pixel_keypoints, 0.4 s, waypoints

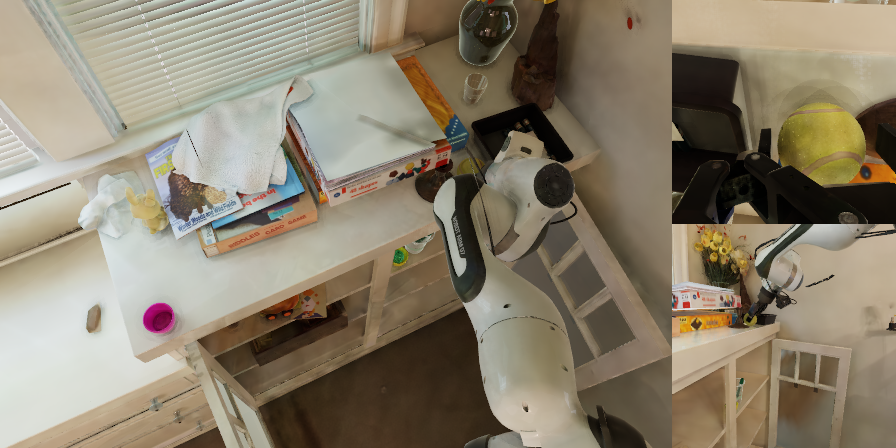R 302 -106 1110, -8 -14 99, -90 43 -2, 77. Camera 979, -1 -45 -89

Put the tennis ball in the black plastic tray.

R656426511645415509623429509
